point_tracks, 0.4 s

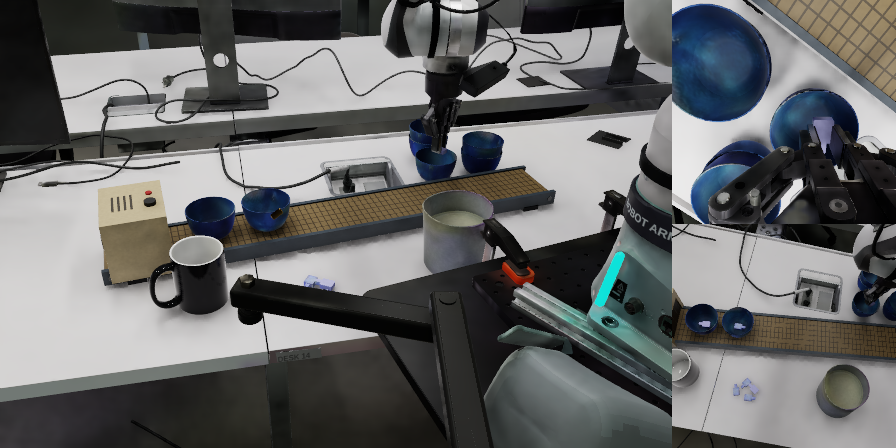R 215 -163 1342, 1 85 52, -61 42 -67, 16. Camera 667, 0 -84 -54
0: (443.7, 90.3, 1.279)
1: (443.4, 142.7, 1.354)
2: (434.7, 148.6, 1.330)

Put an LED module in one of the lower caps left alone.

0: (442.1, 109.4, 1.305)
1: (439.7, 160.8, 1.376)
2: (435.0, 164.3, 1.362)
